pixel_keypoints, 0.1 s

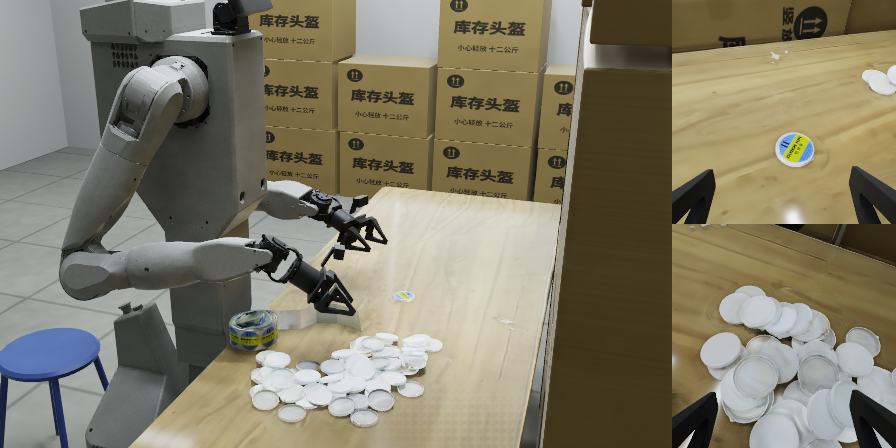R 29 181 1685, 83 54 15, 3 22 -97, 83. L 108 55 2059, 74 51 -44, -61 25 -75, 81. Camera 880, 0 -94 -34

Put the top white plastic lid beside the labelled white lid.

R476578494514615499522633504 L503505499520547497543534491
